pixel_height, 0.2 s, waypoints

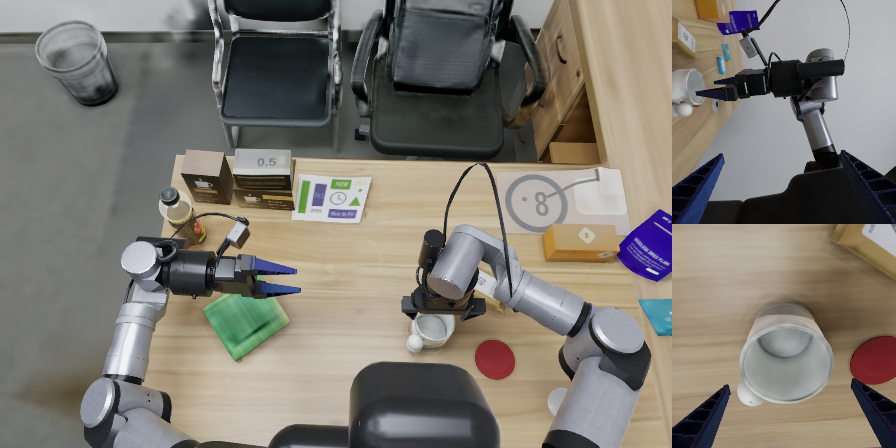R 207 1177 339, 1 100 0, 100 -1 -3, 103. L -92 996 359, 100 0 -3, 0 -100 0, 103. Camera 1301, -1 90 43, 100 1 0

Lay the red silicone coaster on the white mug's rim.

R449319143500499501501 L294280305500500500501
